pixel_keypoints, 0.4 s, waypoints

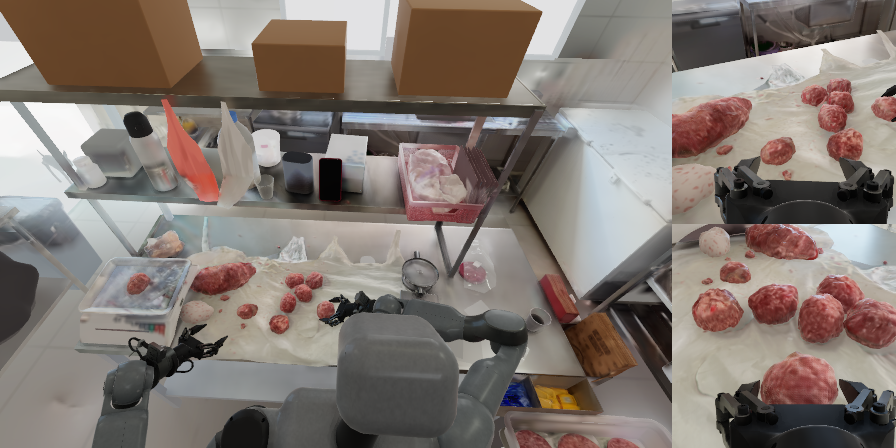R -45 353 1225, -73 21 65, 39 -65 65, 89. L -394 351 984, 35 -13 93, 90 33 -30, 89. Camera 1145, 1 -70 -72

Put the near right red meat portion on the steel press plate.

R511628502483644505493614499
